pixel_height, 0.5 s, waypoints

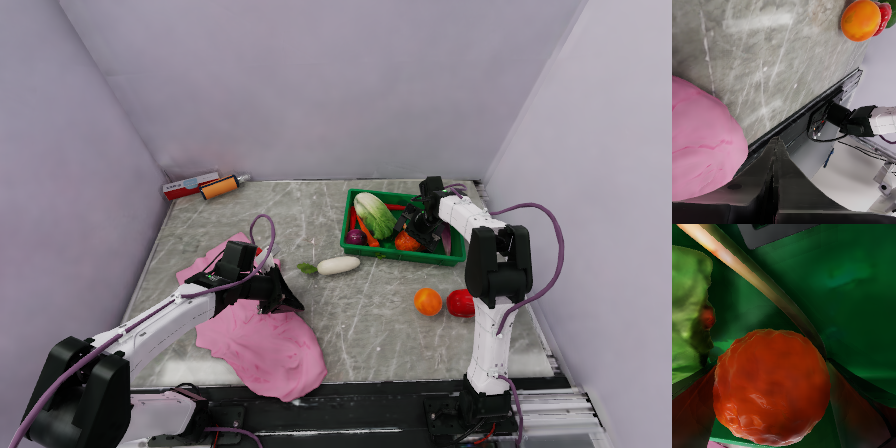R 229 793 547, -15 95 27, 84 26 -47, 83. L -87 706 304, 74 64 22, 63 -77 12, 0. Camera 823, 0 79 62, 100 -1 0

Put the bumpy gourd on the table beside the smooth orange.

R408242033503500497450 L299304117500500500500
